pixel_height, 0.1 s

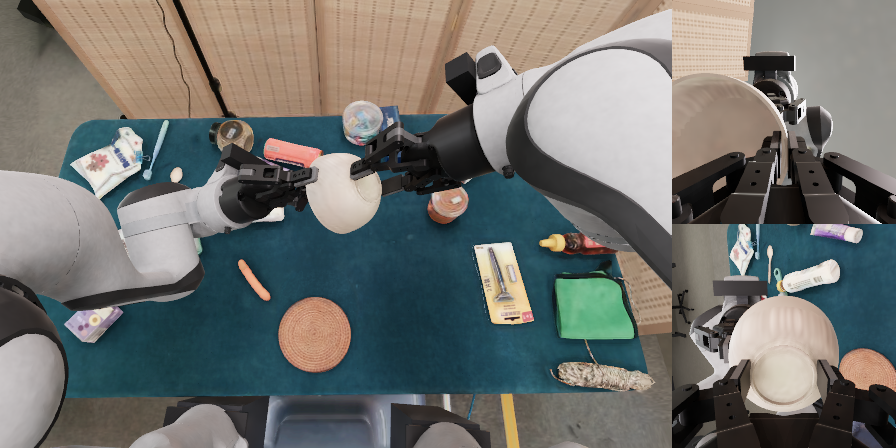R 51 429 229, -70 71 5, 71 71 -5, 51. L -39 441 235, 79 -61 -6, -61 -80 4, 5. Camera 854, 0 93 36, 100 1 0

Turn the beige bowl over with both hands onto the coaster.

R380181423501500517460 L311175425500500518495
